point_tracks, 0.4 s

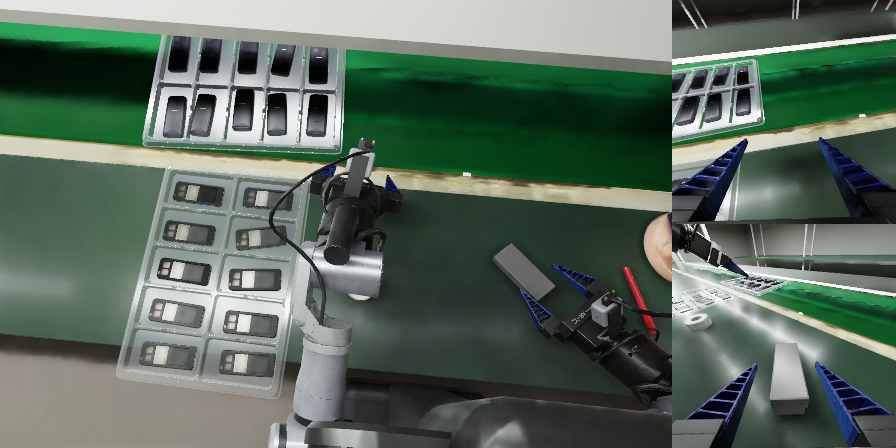R 402 111 807, -55 -64 53, 81 -56 16, 85. L 50 -101 808, 18 -63 76, 97 23 -4, 103. Camera 876, 0 -27 -96
0: (594.6, 327.9, 0.744)
1: (520.8, 296.3, 0.799)
2: (559.6, 265.0, 0.816)
10: (352.3, 209.0, 0.717)
11: (392.1, 179.6, 0.806)
12: (331.0, 165.4, 0.811)

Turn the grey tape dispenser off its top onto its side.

0: (582.1, 321.4, 0.774)
1: (511.7, 291.7, 0.828)
2: (549.1, 261.2, 0.845)
10: (352.3, 209.0, 0.717)
11: (392.1, 179.4, 0.805)
12: (330.9, 165.5, 0.811)
